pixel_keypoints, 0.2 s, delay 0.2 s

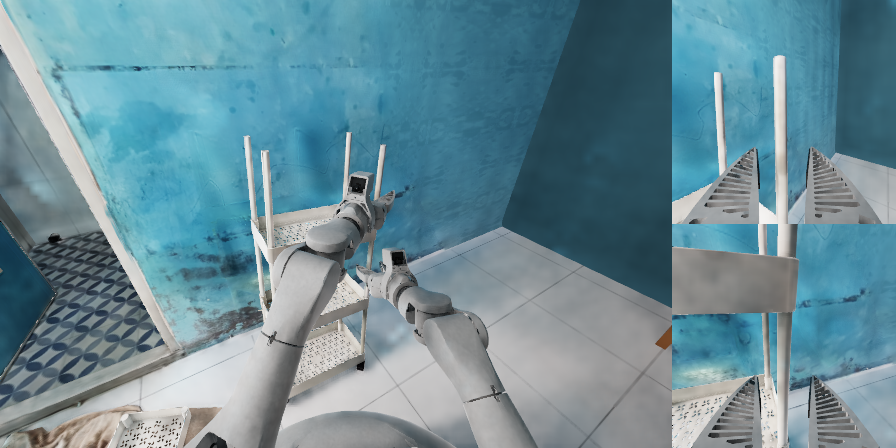R 104 131 827, -22 -12 97, 97 -8 21, 66. L 112 -84 722, 38 -39 84, 92 22 -32, 65. Base. Camera 989, -2 -86 -52

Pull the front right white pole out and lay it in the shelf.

R548580505530563512536561495 L530473502545452516539449488 B500500500
